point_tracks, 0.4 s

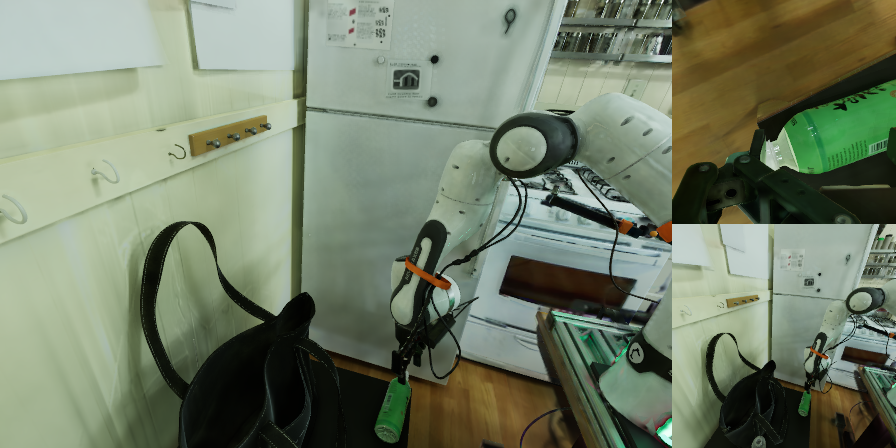R 208 422 914, 7 97 21, -65 20 -73, 88. Camera 879, 7 -89 -45
0: (409.1, 335.8, 0.889)
1: (418.7, 364.3, 0.954)
2: (400.3, 385.2, 0.875)

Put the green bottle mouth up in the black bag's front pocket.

0: (410.0, 329.9, 0.927)
1: (421.8, 367.1, 0.959)
2: (392.9, 374.8, 0.908)
